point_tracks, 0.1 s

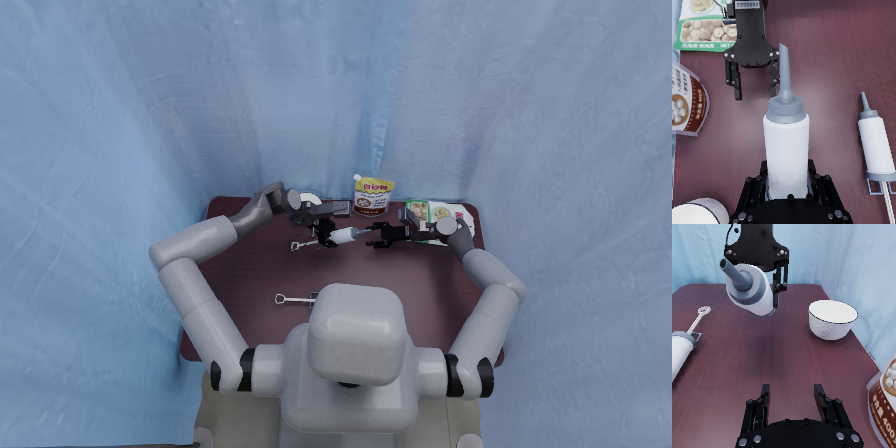R 116 41 1353, -95 9 30, 7 -88 48, 51. L -6 44 1278, 54 44 72, -8 88 -47, 43. Camera 1285, 2 -48 -88
0: (404.9, 232.9, 1.317)
1: (369.6, 245.2, 1.336)
2: (370.2, 226.7, 1.370)
10: (312.8, 221.3, 1.192)
11: (333.5, 246.5, 1.263)
12: (335.1, 229.0, 1.293)

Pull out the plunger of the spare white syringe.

0: (406.9, 232.7, 1.318)
1: (371.5, 244.8, 1.336)
2: (372.1, 226.1, 1.371)
10: (322.8, 229.4, 1.202)
11: (334.2, 249.0, 1.297)
12: (334.8, 243.6, 1.306)
